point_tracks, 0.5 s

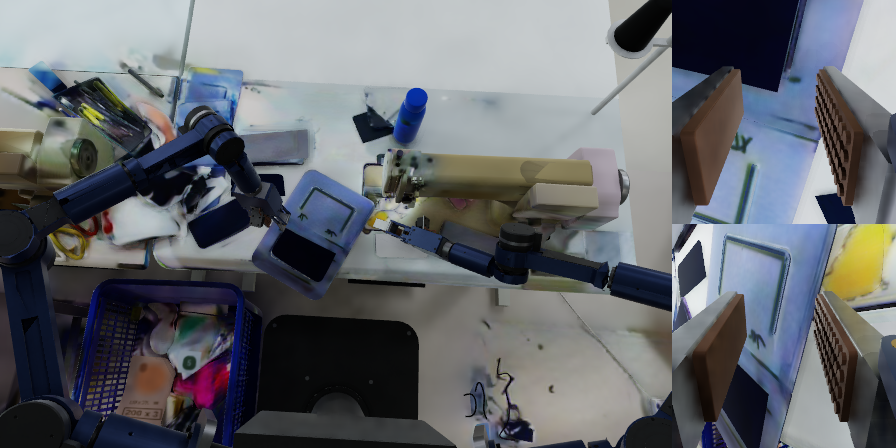R 115 7 1142, -68 -27 68, 61 31 73, 30. L -145 -1 1141, 15 40 90, -94 -23 25, 31. Camera 1174, 0 -26 -97
0: (424.7, 241.6, 1.061)
1: (378.6, 223.6, 1.124)
2: (389.7, 230.0, 1.161)
10: (260.8, 201.0, 1.033)
11: (265.6, 221.1, 1.148)
12: (284.9, 225.9, 1.135)

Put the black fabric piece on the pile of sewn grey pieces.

0: (424.6, 241.7, 1.060)
1: (378.3, 223.4, 1.124)
2: (389.9, 230.2, 1.161)
10: (274.2, 230.7, 1.001)
11: (271.2, 238.3, 1.120)
12: (290.6, 248.2, 1.114)
